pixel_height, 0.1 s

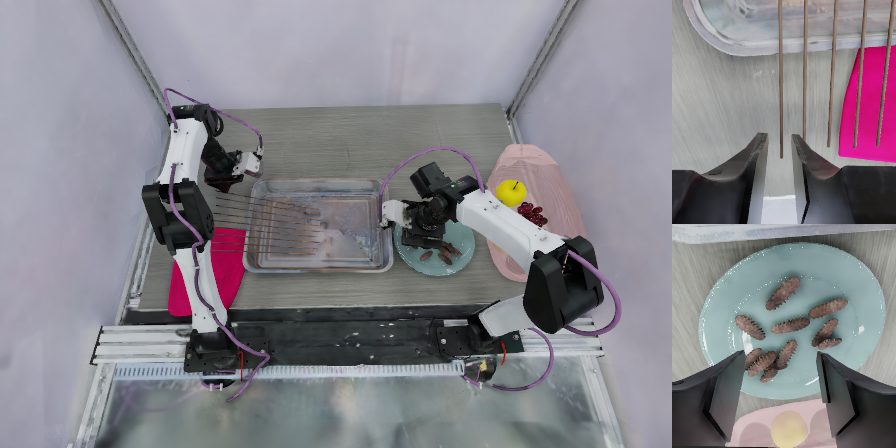R 212 848 419, -23 96 14, 5 -13 99, 61. L -308 839 567, 28 96 -4, -7 -2 -100, 18. Camera 941, -1 88 47, 100 1 0

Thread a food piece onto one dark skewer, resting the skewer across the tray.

R420236082497470492499 L228186103500500500501
